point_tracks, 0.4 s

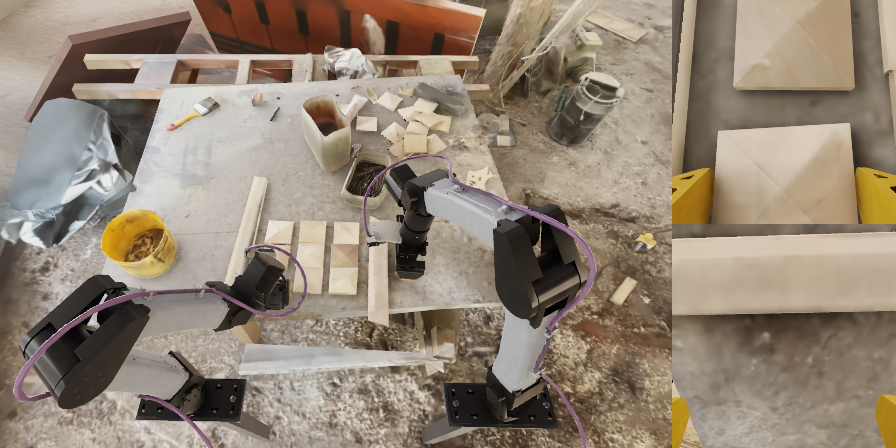R 162 71 876, -4 57 82, 8 -82 57, 93. L -166 150 898, 5 -4 100, 100 4 -5, 68. Camera 843, -2 -56 -83
0: (416.1, 225.5, 0.777)
1: (405.6, 275.8, 0.844)
2: (404.3, 234.2, 0.908)
10: (253.5, 298.0, 0.779)
11: (285.1, 287.3, 0.896)
12: (248.9, 285.5, 0.900)

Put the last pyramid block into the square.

0: (416.1, 225.5, 0.777)
1: (405.6, 275.9, 0.844)
2: (404.3, 234.3, 0.908)
10: (253.8, 297.5, 0.778)
11: (283.2, 285.5, 0.895)
12: (252.3, 283.7, 0.899)
